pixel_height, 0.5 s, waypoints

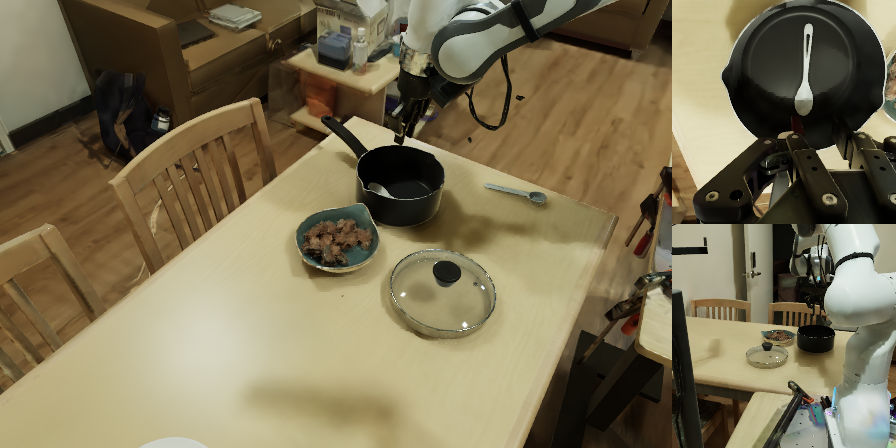R 158 613 921, -7 100 7, -65 1 -76, 32. Camera 800, 1 69 72, 100 -2 0

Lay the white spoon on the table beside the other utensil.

R395188043493501492499
